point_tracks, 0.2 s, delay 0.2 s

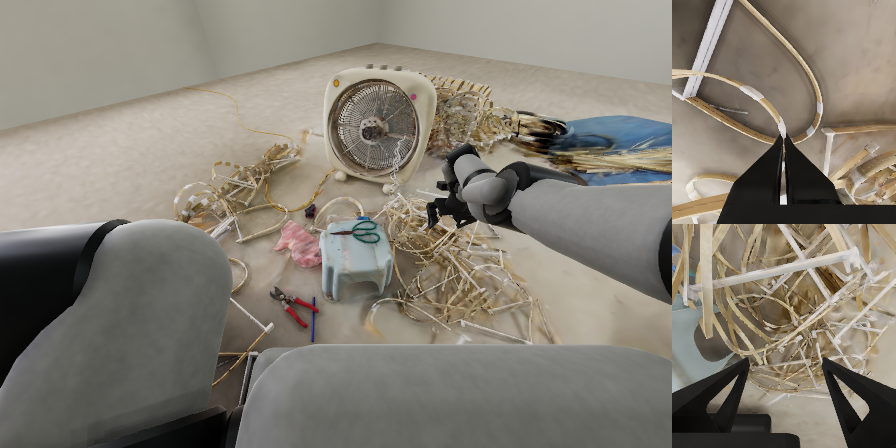R 346 4 758, 0 64 77, 100 -2 2, 89. L -394 359 540, 7 75 66, -79 44 -42, 1. Base. Camera 733, 0 -70 -72
0: (459.4, 198.1, 0.666)
1: (427.4, 225.6, 0.757)
2: (461.2, 225.0, 0.759)
10: (128.8, 362.2, 0.461)
11: (157.8, 385.0, 0.535)
12: (168.1, 378.2, 0.544)
base: (0.000, 0.000, 0.000)

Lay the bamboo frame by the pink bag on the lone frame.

0: (459.4, 198.0, 0.666)
1: (427.4, 225.5, 0.757)
2: (461.2, 224.9, 0.759)
10: (105.6, 387.4, 0.434)
11: (138.7, 407.6, 0.509)
12: (149.3, 401.9, 0.515)
